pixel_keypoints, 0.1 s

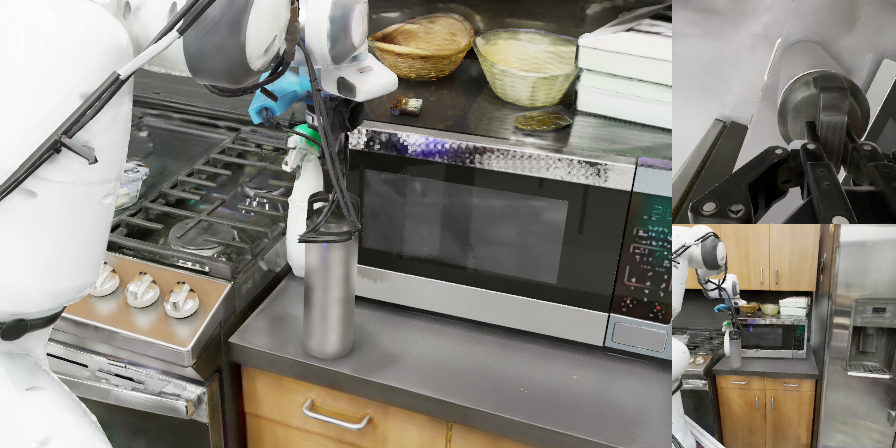R 1 -30 1187, 2 89 46, 6 -46 88, 19. Camera 780, 0 -88 -47

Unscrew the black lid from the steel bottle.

R499350509502475516503465502
